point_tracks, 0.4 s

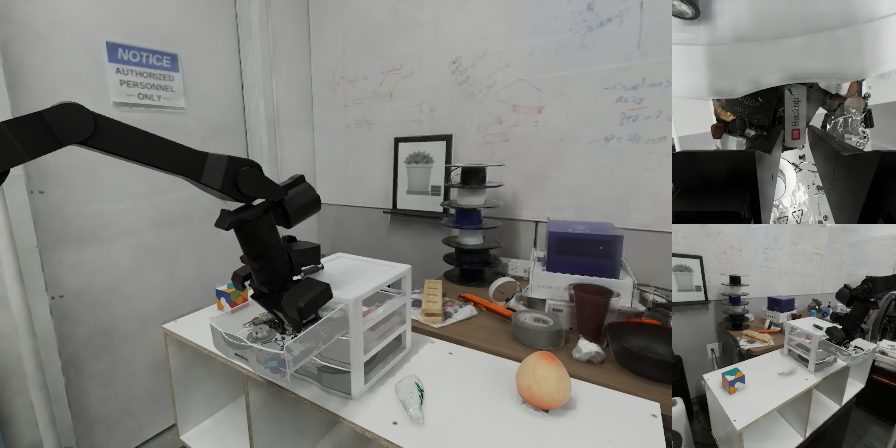R -70 157 574, 26 89 38, 68 11 -72, 23. Camera 390, -4 -98 -19
0: (266.7, 258.8, 0.528)
1: (283.9, 319.4, 0.590)
2: (300.2, 327.9, 0.558)

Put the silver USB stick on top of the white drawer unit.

0: (258.7, 267.9, 0.521)
1: (290.1, 320.1, 0.589)
2: (300.8, 325.6, 0.569)
